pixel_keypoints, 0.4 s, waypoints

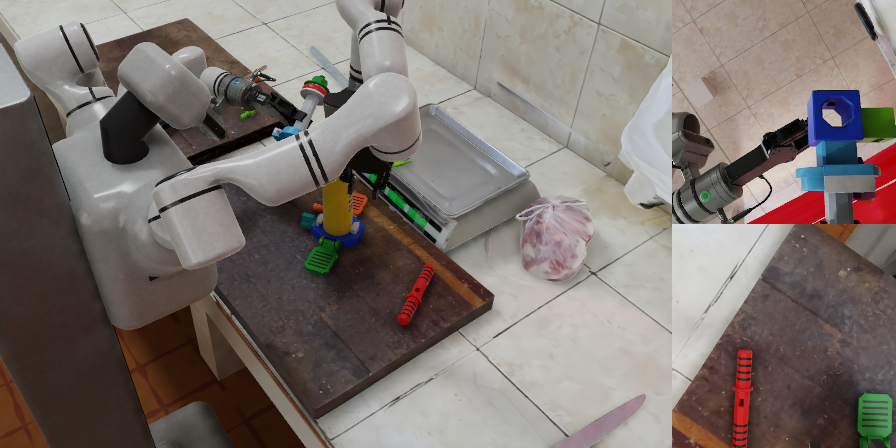R 45 -59 1134, -1 76 65, -95 -22 24, 37. L -59 -187 1249, 71 37 -60, 43 44 79, 16. Camera 1010, 0 -73 -68

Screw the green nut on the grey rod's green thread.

R532356497546455497513444496 L445313491488338476483325488
